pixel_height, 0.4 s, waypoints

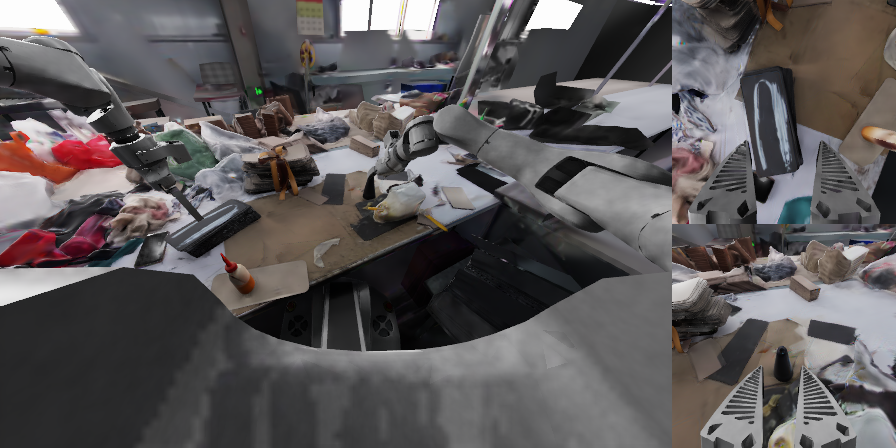R 180 413 731, -12 72 68, 98 0 18, 63. L -486 408 491, 7 99 8, 74 0 -67, 119. Base. Head 0 44. Camera 561, 0 69 72, 100 0 0

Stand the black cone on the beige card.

R371182084500500500499 L192210153500500500501 B500500500 E500499
